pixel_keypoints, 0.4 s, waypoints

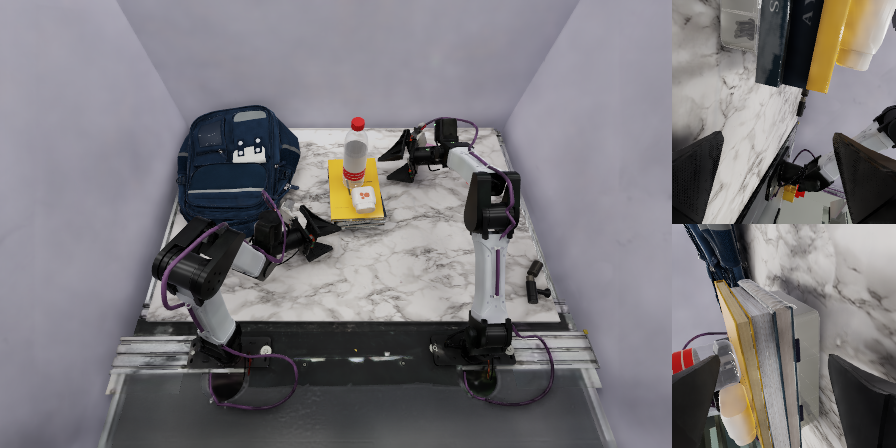R 161 -182 997, -88 -5 47, 39 48 78, 89. L -14 37 882, 81 -28 52, 26 -62 -74, 89. Camera 853, 0 -49 -87

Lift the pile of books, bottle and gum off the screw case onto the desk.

R571405516530393515540424515 L466515530506478530496513528
